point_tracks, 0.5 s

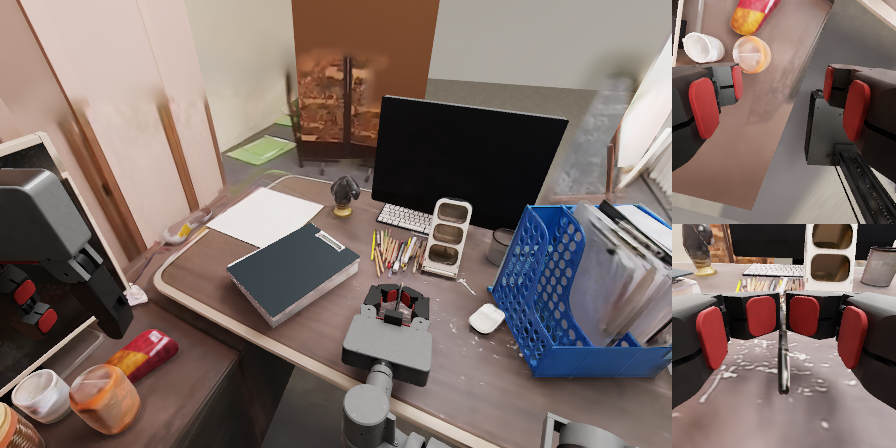R 178 180 883, 31 -36 88, 95 18 -25, 2. L -433 171 543, -1 79 62, 100 2 -2, 106. Base. Camera 738, -1 -80 -60
0: (394.3, 316.1, 0.777)
1: (396.6, 288.5, 0.886)
2: (404.5, 290.3, 0.880)
10: (41.5, 276.5, 0.469)
11: (117.8, 326.1, 0.542)
12: (44.8, 323.9, 0.544)
base: (0.000, 0.000, 0.000)

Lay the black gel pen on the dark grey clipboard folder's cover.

0: (378.7, 294.1, 0.748)
1: (374.9, 267.8, 0.860)
2: (382.4, 268.4, 0.857)
10: (41.3, 276.5, 0.469)
11: (117.7, 326.1, 0.542)
12: (44.8, 323.8, 0.544)
